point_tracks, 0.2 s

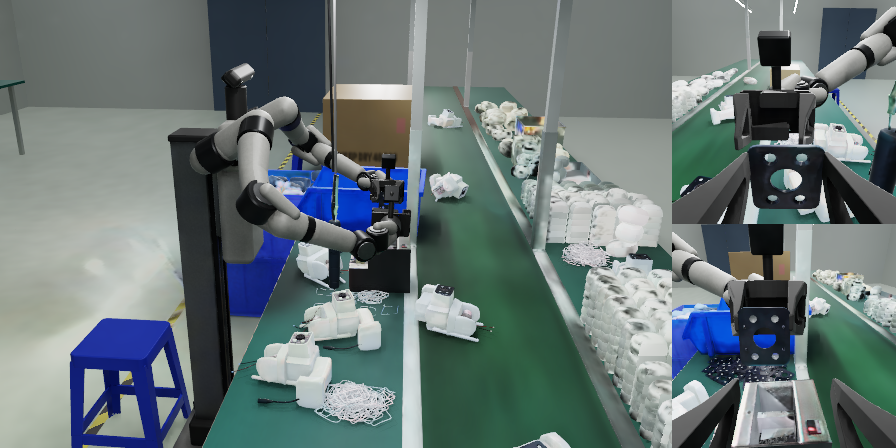R 156 -32 1788, 12 -38 92, 99 6 -11, 58. L 147 -81 1856, -8 24 -97, -100 -5 7, 44. Camera 870, 0 -94 -34
0: (389.9, 229.2, 1.678)
1: (377.9, 211.6, 1.792)
2: (406.0, 213.2, 1.784)
10: (387.3, 188.2, 1.972)
11: (376.0, 195.5, 1.858)
12: (398.1, 196.5, 1.854)

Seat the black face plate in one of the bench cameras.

0: (388.8, 228.7, 1.683)
1: (376.8, 209.9, 1.795)
2: (405.0, 211.2, 1.786)
10: (388.1, 188.9, 1.962)
11: (377.8, 194.2, 1.847)
12: (398.2, 195.0, 1.842)
